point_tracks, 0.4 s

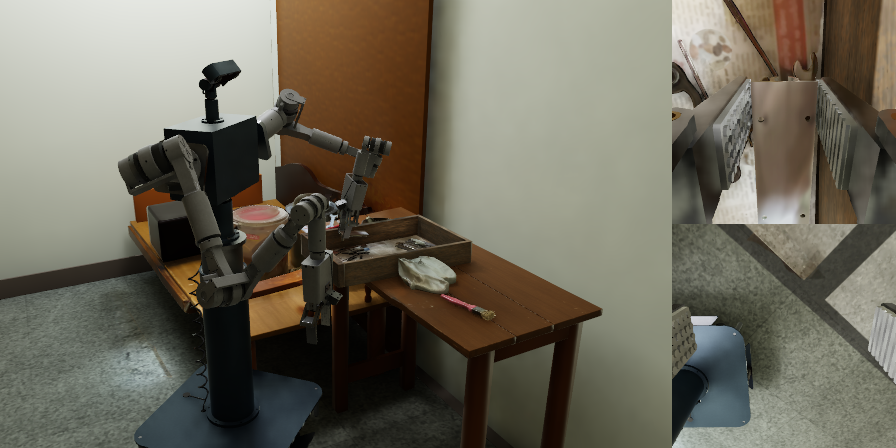R -40 261 1469, 1 94 33, -34 32 -89, 81. L 28 26 2136, -21 89 40, -39 -45 80, 31. Camera 846, 0 -94 -34
0: (318.2, 287.9, 1.428)
1: (326.7, 323.9, 1.513)
2: (311.3, 344.0, 1.424)
10: (351.9, 200.0, 2.088)
11: (341.3, 228.0, 2.156)
12: (347.2, 234.9, 2.115)

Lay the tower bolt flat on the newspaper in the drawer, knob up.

0: (318.2, 287.8, 1.428)
1: (326.8, 323.9, 1.513)
2: (311.5, 344.0, 1.424)
10: (352.7, 198.9, 2.084)
11: (342.3, 227.8, 2.148)
12: (347.0, 233.3, 2.115)
